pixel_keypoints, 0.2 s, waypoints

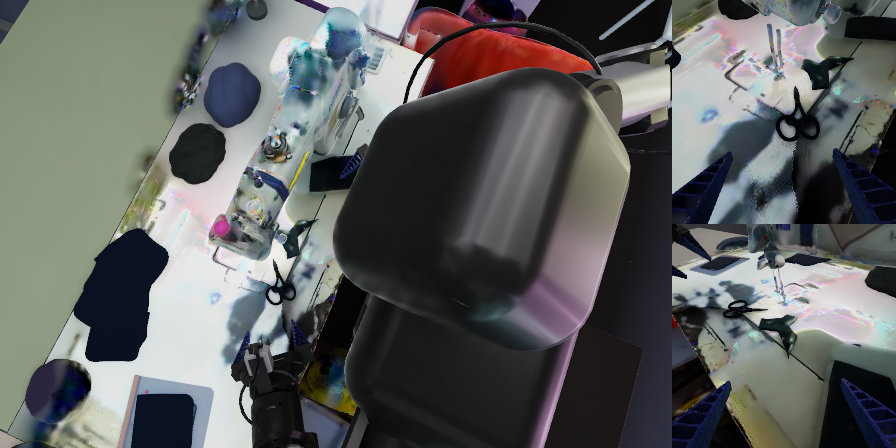R 39 -69 842, -82 49 29, -44 -87 24, 103. L -140 226 766, -21 -65 73, 97 -25 5, 96. Camera 899, 0 -18 -98

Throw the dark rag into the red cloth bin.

R560415500528490500505424500 L440739500462646500407669500
